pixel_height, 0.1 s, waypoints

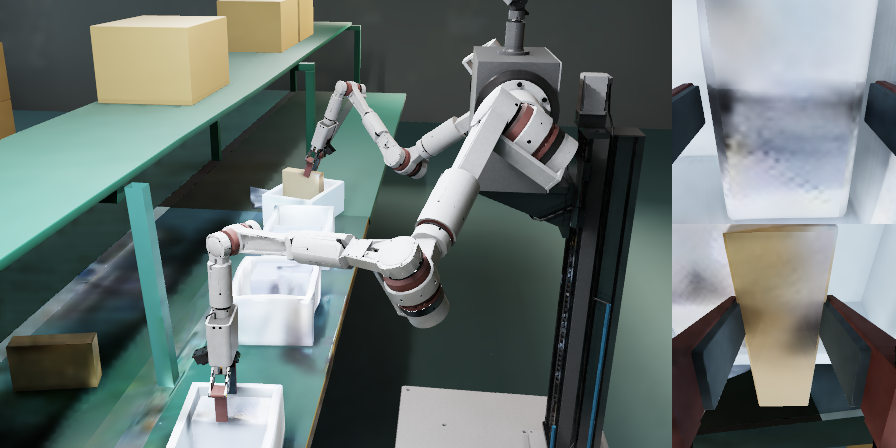R -87 697 2435, -33 93 17, -43 2 -90, 40. L -199 774 1147, -1 100 0, 5 0 100, 78. Base. Camera 872, 0 34 94, 100 0 0

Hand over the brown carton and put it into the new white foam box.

R311177156499501499460 L226410092500502500500 B500500501
